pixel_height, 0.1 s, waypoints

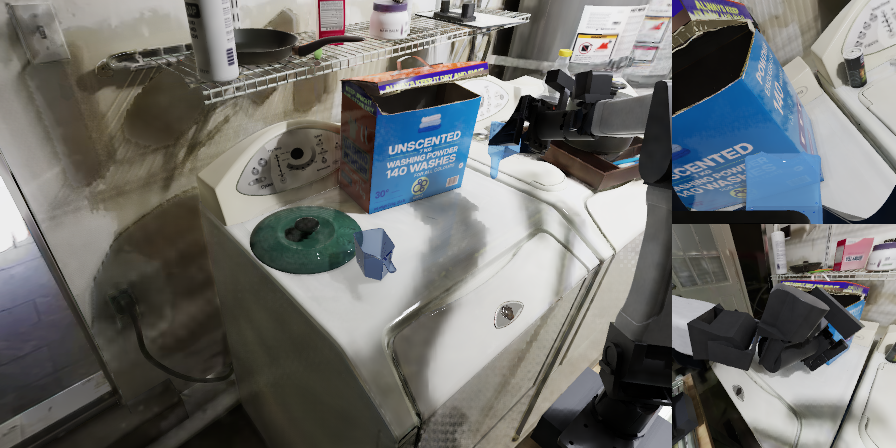R 375 397 865, -55 35 76, 81 45 38, 57. Camera 558, 1 58 82, 100 -1 0

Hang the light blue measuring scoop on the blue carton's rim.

R503133185522481498490
